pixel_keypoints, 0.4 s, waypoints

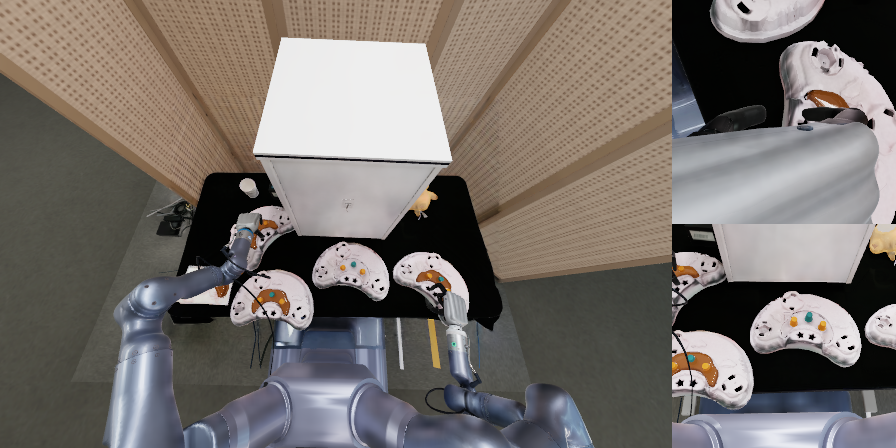R 362 276 773, -51 -7 86, 42 -89 18, 34, tips 5 99 112, -7 130 139, -14 88 86, -30 82 72, -47 87 67. L -330 28 884, 20 43 88, -31 -83 47, 60, tips -14 98 126, -7 145 141, 8 84 88, 24 83 75, 41 91 65. Camera 901, 2 -37 -93

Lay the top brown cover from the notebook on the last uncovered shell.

R625626500589618499595594501t500500500i500499500l500500500 L400496453417497464419527465
